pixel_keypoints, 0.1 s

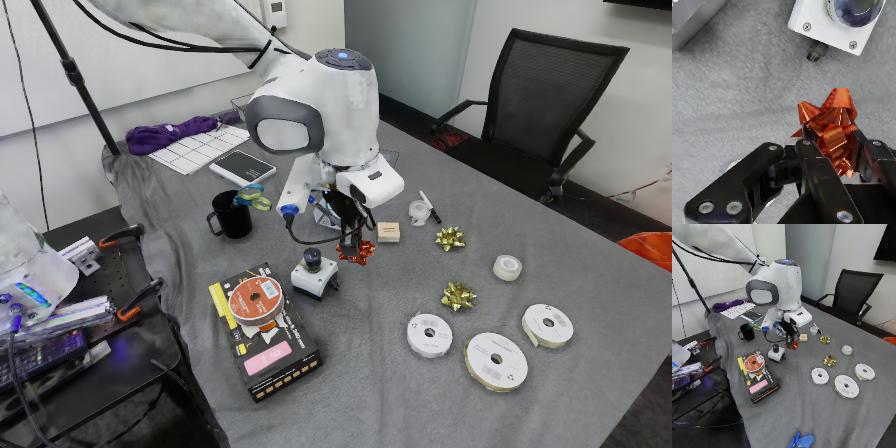R 34 50 654, 7 73 68, 16 -68 72, 26. Camera 622, -4 -74 -67

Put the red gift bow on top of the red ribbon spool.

R456467445463552465466540438
